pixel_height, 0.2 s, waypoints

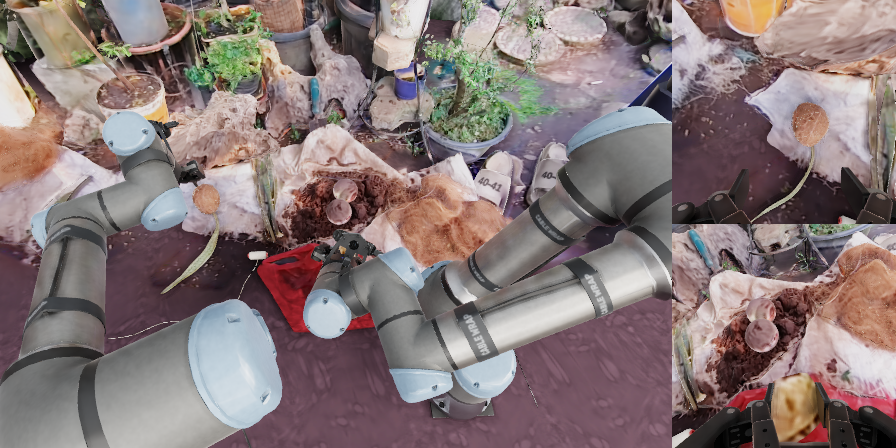R 17 781 446, 12 66 74, 91 22 -35, 43. L -392 719 589, -15 92 37, 93 0 38, 87. Camera 942, -1 83 56, 100 1 0

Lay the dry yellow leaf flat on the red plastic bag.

R334290106500496500461 L177189223499499499500
